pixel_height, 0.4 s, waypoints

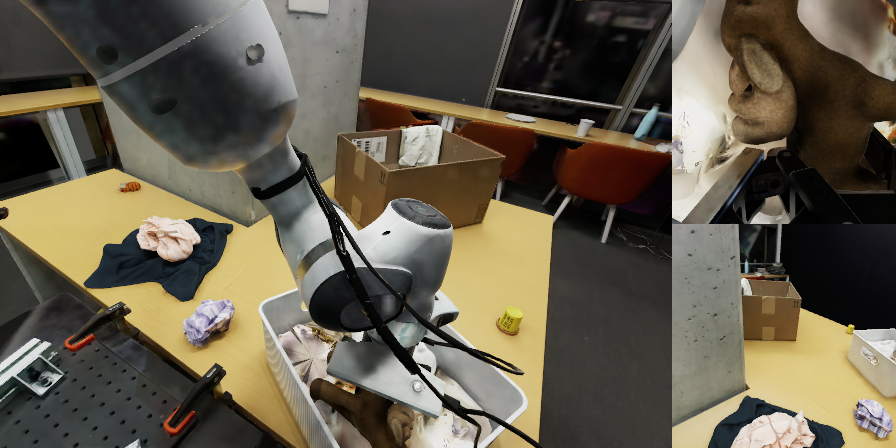R 99 515 307, -2 100 -1, -93 -1 36, 52. Camera 619, 4 53 85, 100 -7 0

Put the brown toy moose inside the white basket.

R376395098501500498512
